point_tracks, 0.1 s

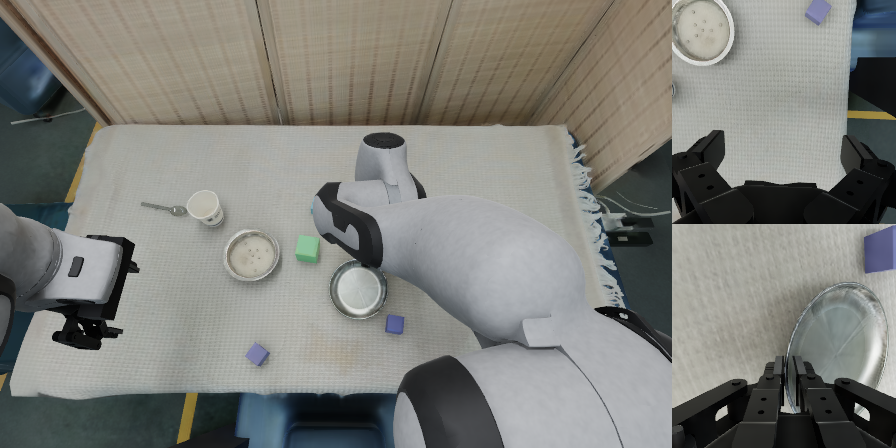R 72 82 843, -2 68 73, -28 70 -66, 7. L -319 113 542, 2 39 92, -5 92 -39, 85. Camera 858, 0 -40 -91
0: (371.9, 224.2, 0.755)
1: (368.2, 254.9, 0.852)
2: (365.6, 263.7, 0.834)
10: (66.8, 280.1, 0.431)
11: (113.3, 336.0, 0.521)
12: (132.7, 265.8, 0.562)

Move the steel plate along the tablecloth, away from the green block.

0: (372.8, 210.5, 0.784)
1: (363.7, 250.8, 0.859)
2: (362.3, 255.8, 0.843)
